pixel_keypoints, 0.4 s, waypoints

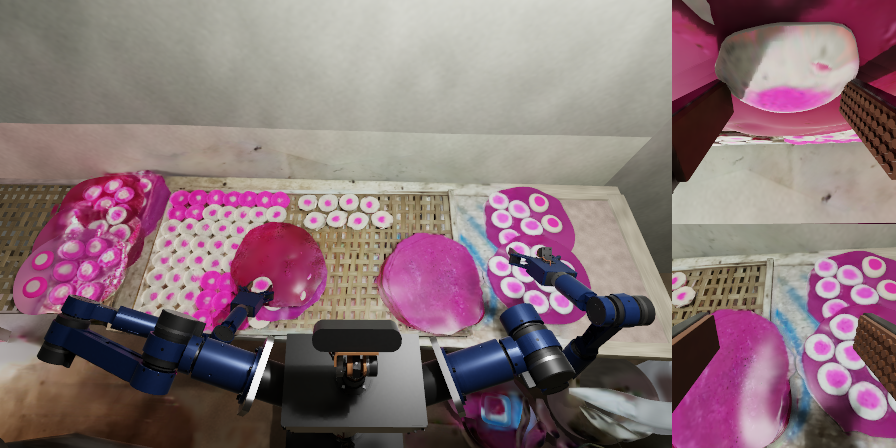R 543 79 1113, -2 -31 95, 100 6 4, 75. L -271 225 1398, 15 -28 95, -98 -16 11, 64. Camera 1352, 0 -51 -86

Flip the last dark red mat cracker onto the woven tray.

R709567500670540500702542500 L413612490416590491433589490
